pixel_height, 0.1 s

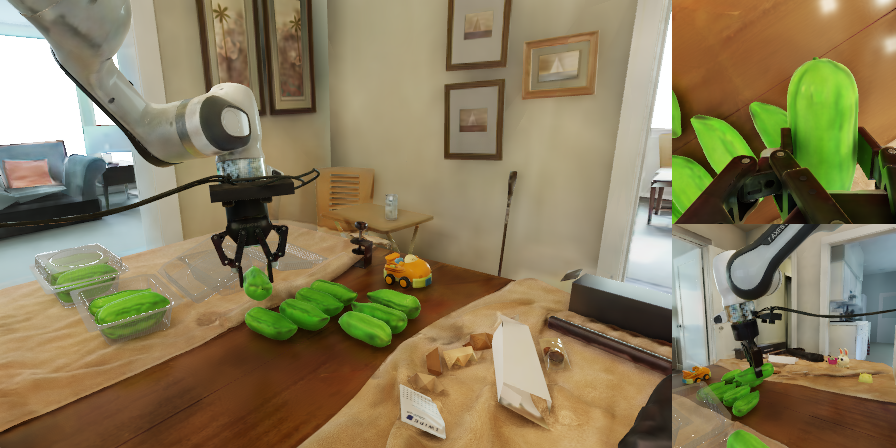R -152 302 723, 11 97 -21, -96 4 -29, 49. Camera 435, 0 27 96, 100 2 0

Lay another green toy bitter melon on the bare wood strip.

R283281131504474504460
